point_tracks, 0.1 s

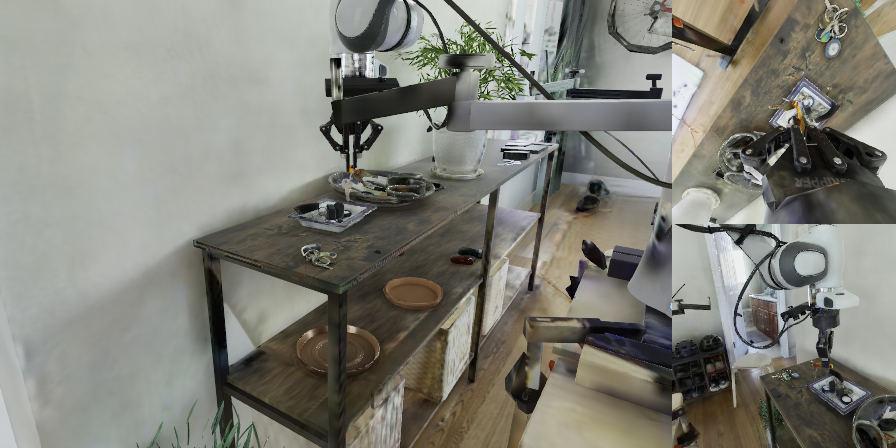R 31 -123 943, 1 94 34, -100 3 -7, 10. Camera 322, 0 -95 -32
0: (351.3, 105.8, 0.903)
1: (358.1, 164.8, 0.945)
2: (343.9, 165.1, 0.942)

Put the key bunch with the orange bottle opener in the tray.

0: (343.4, 109.7, 0.948)
1: (347.6, 166.2, 0.988)
2: (338.6, 166.4, 0.985)
